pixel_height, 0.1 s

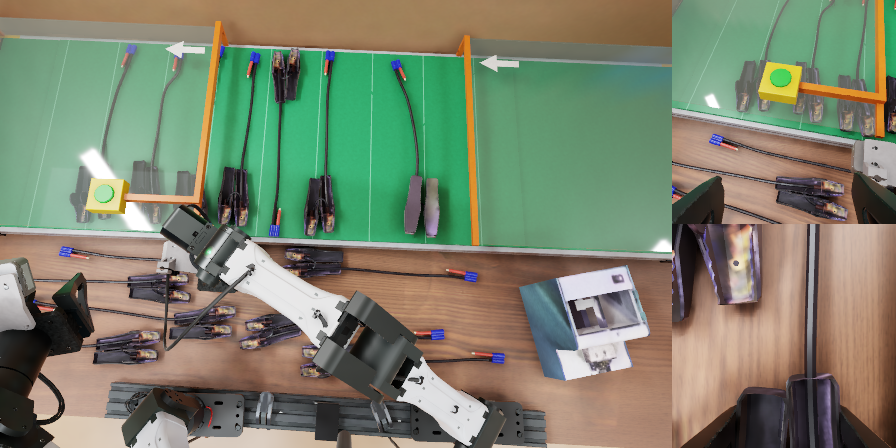R -216 833 123, -31 95 2, 5 -1 100, 46. L -361 575 59, -14 64 76, 99 1 17, 64. Camera 858, 2 97 25, 100 -2 0

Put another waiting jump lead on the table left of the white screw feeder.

R218271019499498499484 L054287283500500500501
